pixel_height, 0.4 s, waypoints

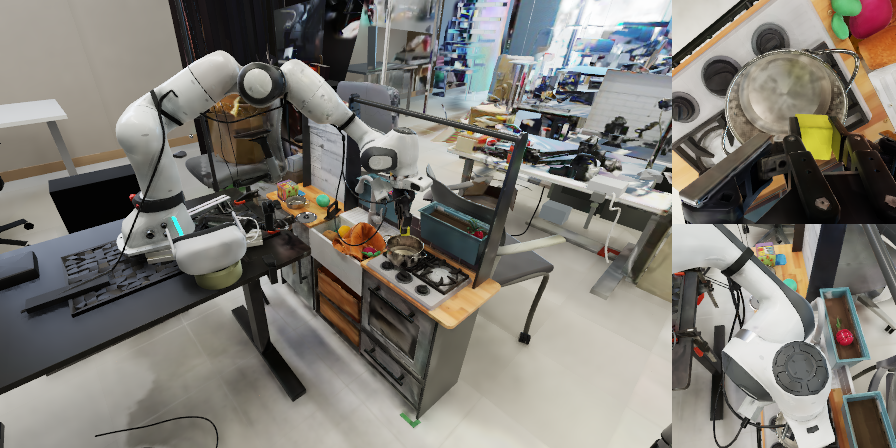R 229 633 1013, 8 100 0, -8 0 100, 30. Camera 890, 0 52 85, 100 0 0

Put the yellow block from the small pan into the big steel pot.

R410231253500498500471
